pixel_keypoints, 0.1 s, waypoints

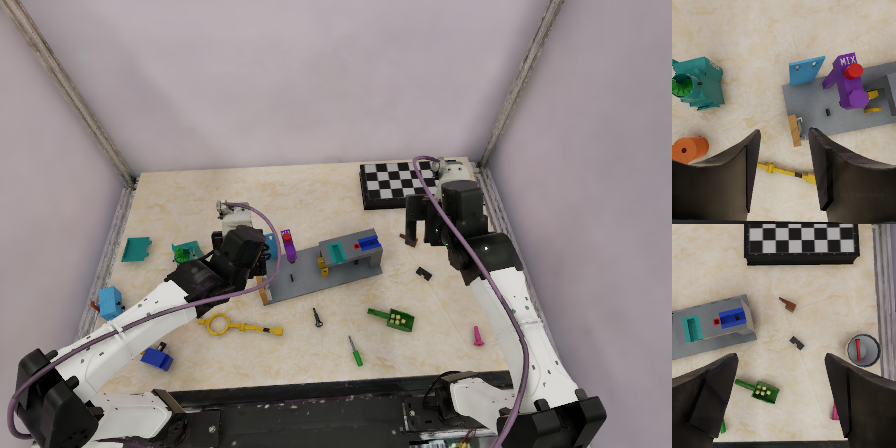R 205 2 835, -4 -33 94, 100 -4 3, 90. L -205 74 882, -9 -33 94, 100 -6 8, 52. Camera 983, 0 -56 -83

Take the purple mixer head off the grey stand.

R613533500570503500620499501 L432588528448546523420552523
